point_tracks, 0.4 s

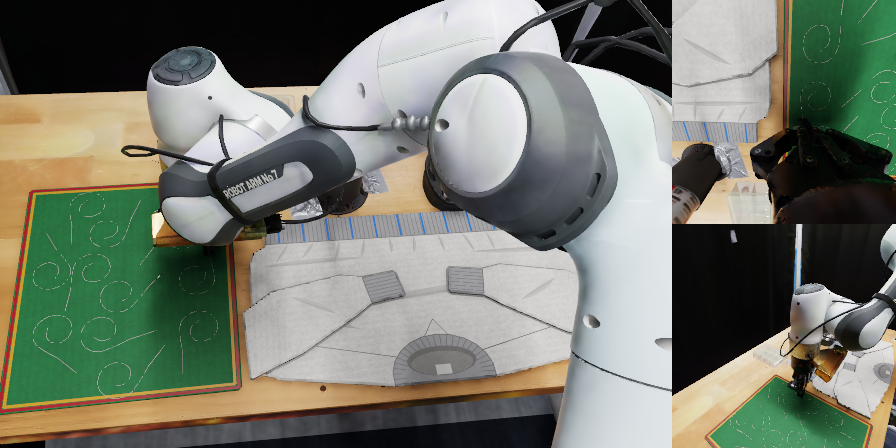R -185 31 993, -7 58 81, -99 7 -14, 1. Camera 856, 8 -58 -81
0: (201.7, 195.1, 0.896)
1: (216.2, 244.9, 0.995)
2: (201.9, 246.0, 0.992)

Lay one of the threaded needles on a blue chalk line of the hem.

0: (209.3, 144.5, 0.808)
1: (224.2, 204.9, 0.907)
2: (208.7, 206.0, 0.904)
